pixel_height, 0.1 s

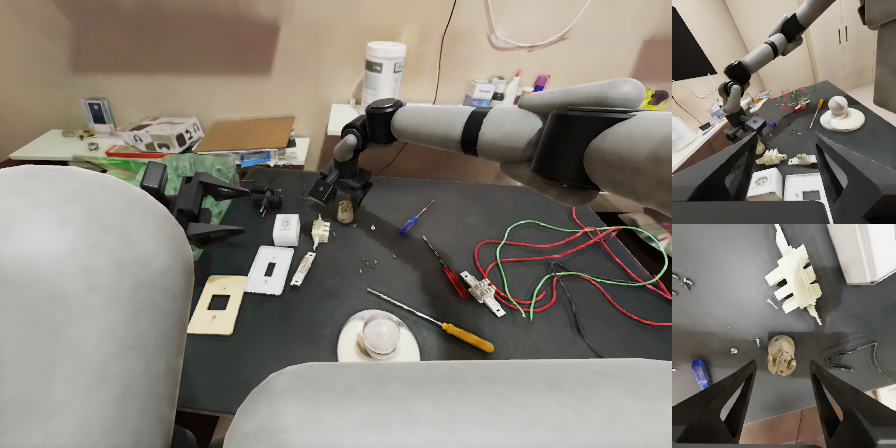R 22 432 499, 0 100 1, -82 -1 57, 64. L -159 306 332, 100 0 1, 1 34 -94, 67. Base. Camera 487, 0 71 70, 100 0 0

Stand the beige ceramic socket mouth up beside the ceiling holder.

R344205046500500500499 L240211181500500500499
